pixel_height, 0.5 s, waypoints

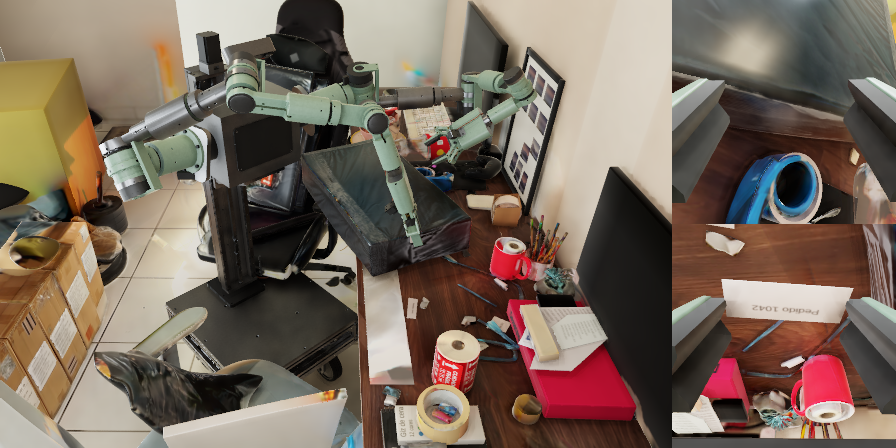R 211 811 1137, 35 93 -2, 6 0 100, 54. L 308 789 1561, -76 63 17, -31 -57 76, 56. Camera 986, 0 56 83, 100 0 0

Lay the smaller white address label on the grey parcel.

R396216159500451499497 L431154194501500499499
